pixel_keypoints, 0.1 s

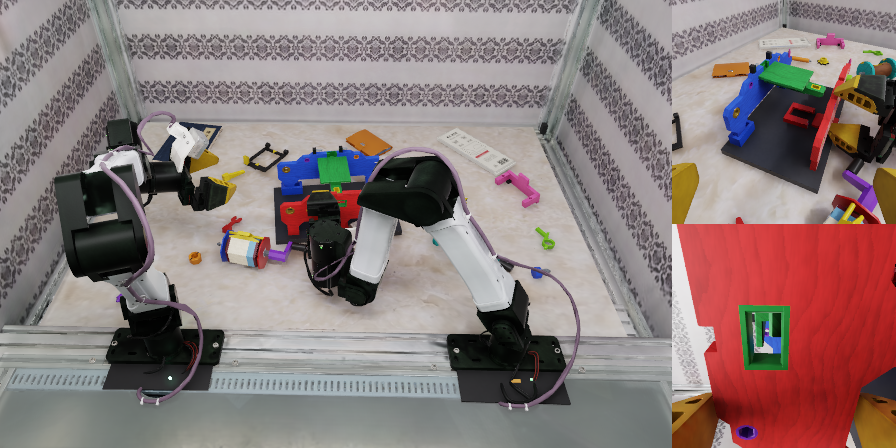R -32 -30 1099, -9 -68 73, 2 73 68, 70. L -221 -96 1020, 84 -10 54, 48 60 -64, 92. Camera 820, 0 -73 -69

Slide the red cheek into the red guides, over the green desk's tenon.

R489539501483465514483491488 L324431500398451498377403502
